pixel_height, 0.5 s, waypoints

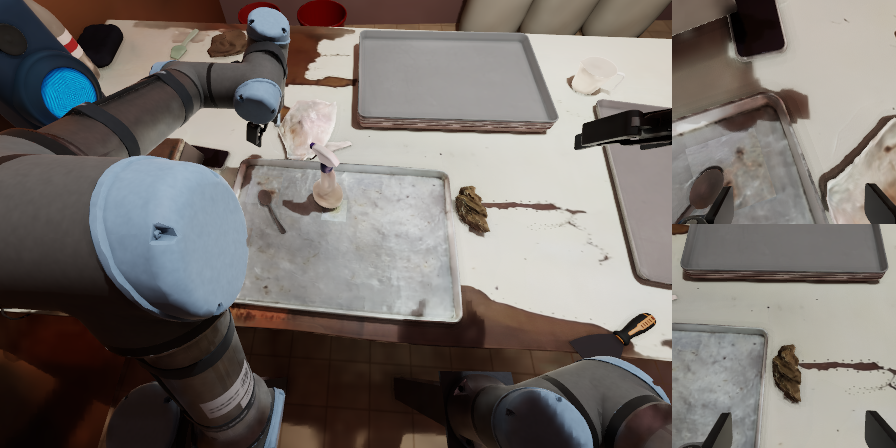R 381 328 286, 2 87 50, 100 -1 -3, 88. L -199 615 575, -25 96 10, 40 0 92, 88. Camera 773, -1 90 44, 100 1 0

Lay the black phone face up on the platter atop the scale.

L216154036512478537499
